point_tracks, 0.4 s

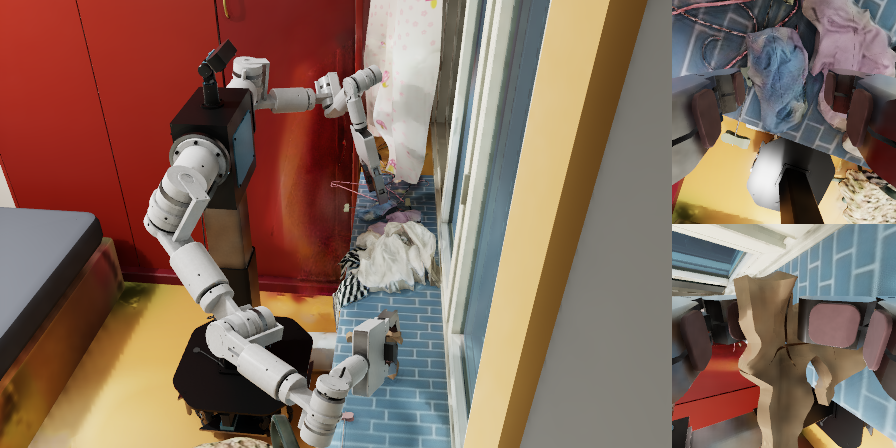R 158 298 1579, 37 -5 93, -5 100 7, 4. L 160 -113 2273, 25 80 54, 26 48 -84, 102. Camera 1276, 0 -83 -56
0: (381.8, 346.2, 1.468)
1: (395.4, 331.1, 1.578)
2: (395.0, 339.8, 1.580)
10: (371.0, 167.9, 2.208)
11: (382.9, 201.7, 2.222)
12: (372.8, 187.8, 2.324)

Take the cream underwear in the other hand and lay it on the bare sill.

0: (378.0, 370.8, 1.455)
1: (396.7, 356.7, 1.561)
2: (396.2, 365.3, 1.561)
